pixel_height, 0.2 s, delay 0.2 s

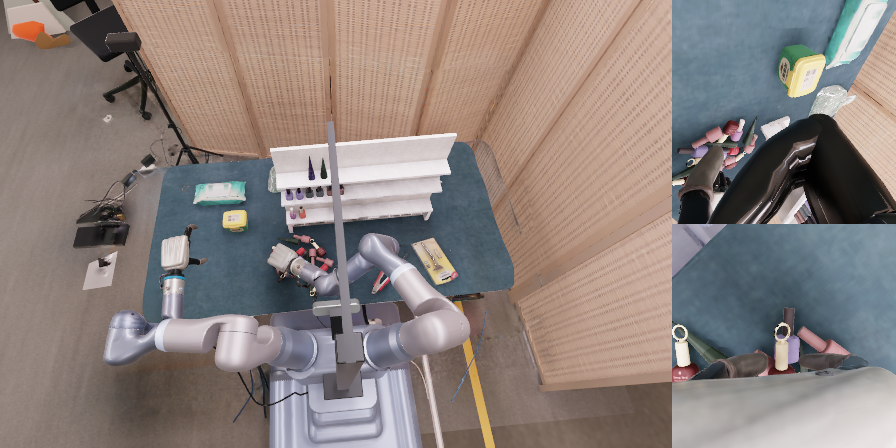R -192 1223 449, -9 98 -16, -85 1 52, 27, tips -12 93 116, -30 118 141, -36 77 107, -45 70 82, -59 66 69. L -459 1073 482, 42 69 59, -25 -54 81, 98, tips 2 68 139, 12 151 147, 21 79 91, 37 76 80, 50 77 62. Camera 1289, 0 89 46, 100 0 0

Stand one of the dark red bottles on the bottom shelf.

R286270048500500500506t500500500i500500500
